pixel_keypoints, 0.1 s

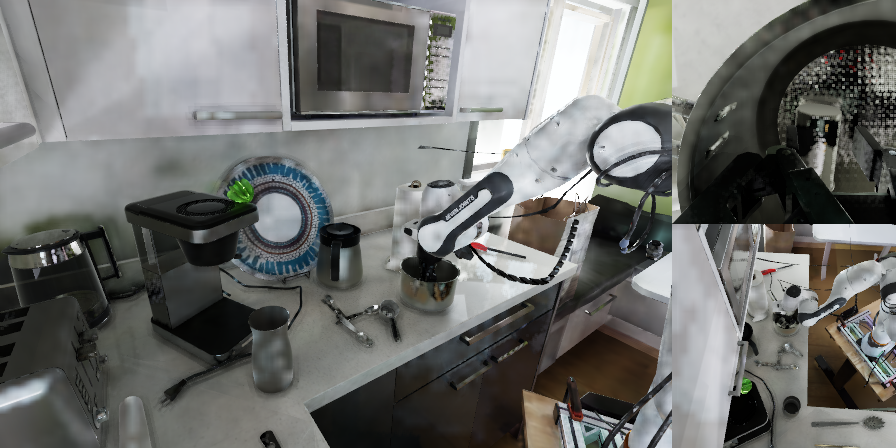R 272 189 1000, 2 85 53, -8 53 -85, 46. Camera 562, 1 -93 -36

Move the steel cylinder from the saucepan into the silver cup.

R593547501585580507588606500
